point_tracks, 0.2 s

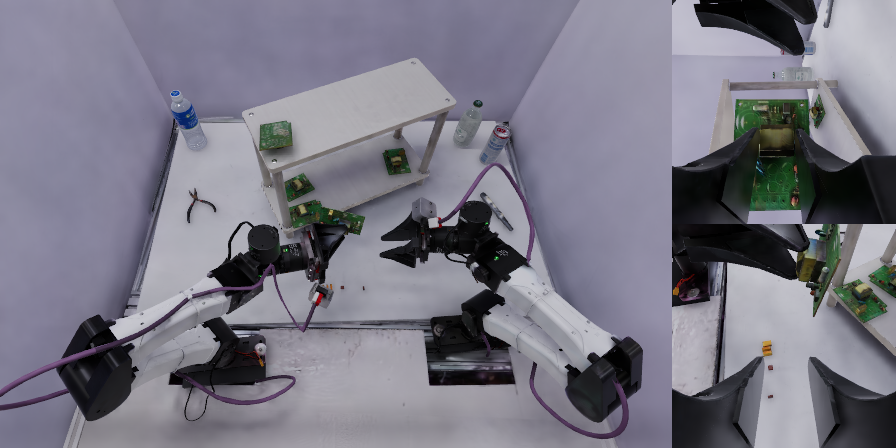R 109 47 817, -98 -2 18, 11 -86 50, 35. L 11 24 801, 95 -14 27, -13 61 78, 27. Camera 941, 1 -51 -86
0: (442.1, 247.3, 0.795)
1: (385.1, 256.7, 0.803)
2: (386.2, 234.5, 0.830)
10: (286.1, 243.9, 0.768)
11: (339.5, 241.5, 0.819)
12: (342.6, 228.8, 0.782)

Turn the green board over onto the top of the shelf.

0: (447.4, 233.6, 0.752)
1: (386.6, 234.5, 0.750)
2: (390.9, 210.6, 0.781)
10: (286.6, 239.3, 0.751)
11: (343.5, 233.6, 0.784)
12: (344.6, 225.6, 0.757)
